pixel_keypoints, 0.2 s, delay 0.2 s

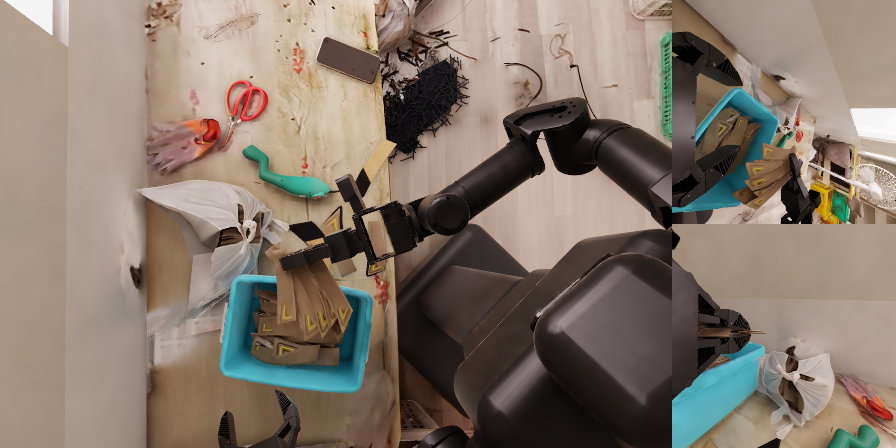R -98 77 937, -92 31 23, 21 -11 97, 5. L -159 323 884, -32 -71 63, 92 -40 2, 94. Camera 1190, 0 -4 -100

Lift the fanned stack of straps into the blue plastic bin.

R497559498443594504446589497
